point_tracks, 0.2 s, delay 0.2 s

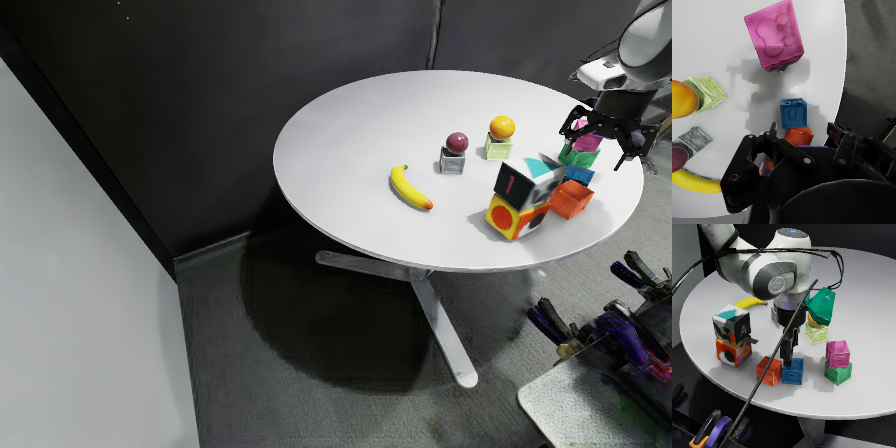R 541 -133 689, 10 70 71, 70 46 -55, 88. Camera 533, -8 -70 -71
0: (619.6, 107.8, 0.604)
1: (562.7, 153.2, 0.719)
2: (620.1, 171.0, 0.660)

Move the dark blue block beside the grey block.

0: (612.5, 112.2, 0.620)
1: (556.5, 156.9, 0.732)
2: (613.6, 172.7, 0.677)
